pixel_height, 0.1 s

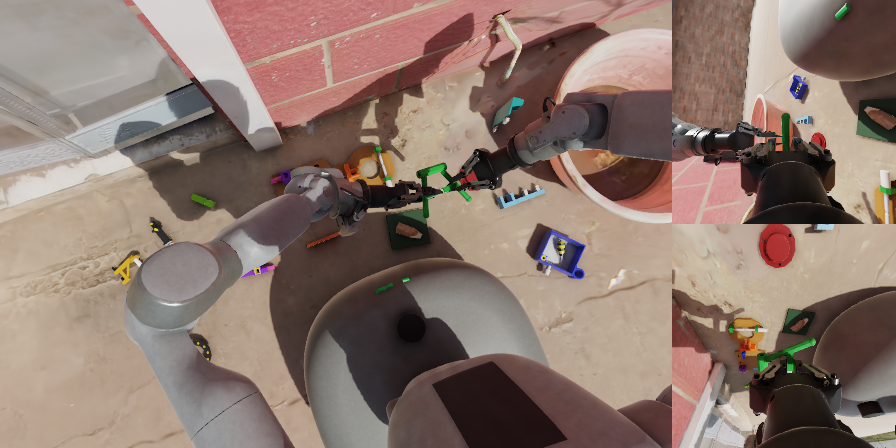R 259 922 133, -55 79 -28, 38 -6 -92, 12. L 217 904 116, 93 36 7, -34 92 -20, 31. Camera 1142, 0 100 5, 100 0 0

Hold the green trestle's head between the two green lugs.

R450188220500500500488 L435194237500501500469
